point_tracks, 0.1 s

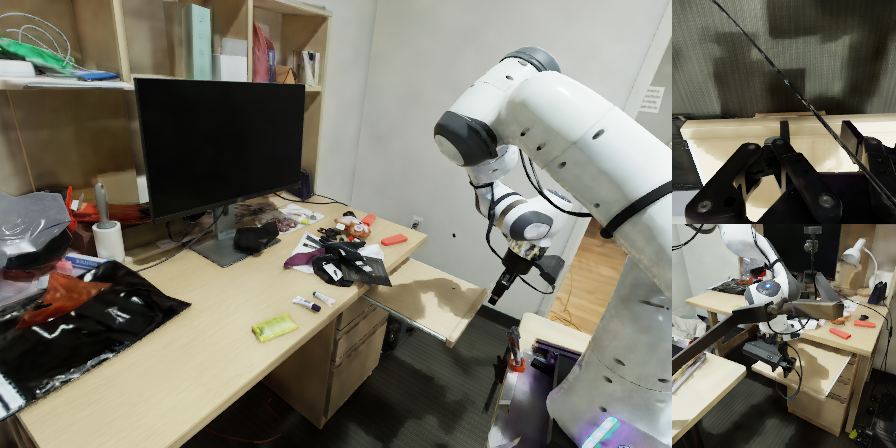R 472 217 1050, -23 84 49, -63 25 -73, 51. Camera 590, 10 -90 -42
0: (515.1, 265.7, 0.992)
1: (499.1, 292.9, 1.076)
2: (491.9, 302.5, 1.025)

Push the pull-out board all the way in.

0: (507.1, 280.3, 1.030)
1: (492.9, 305.3, 1.115)
2: (486.2, 315.8, 1.063)
